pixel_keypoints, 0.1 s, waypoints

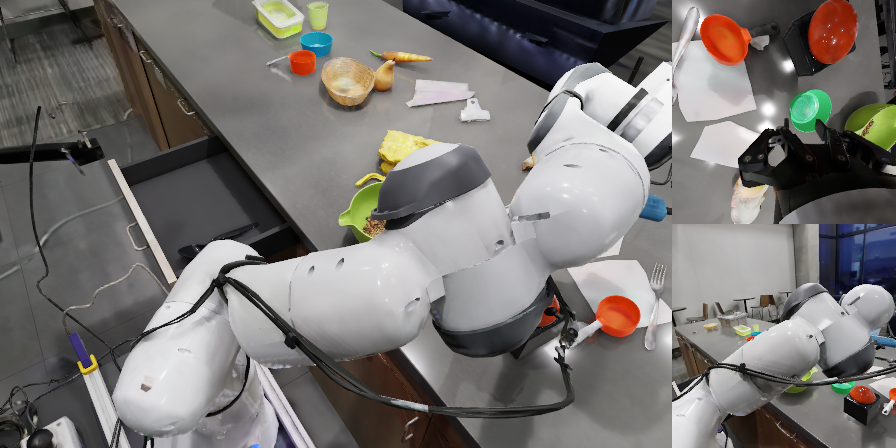R 412 10 912, -27 66 70, -96 -20 -18, 53. Camera 787, 0 -69 -72

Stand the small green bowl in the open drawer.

R752446509728516509694504508
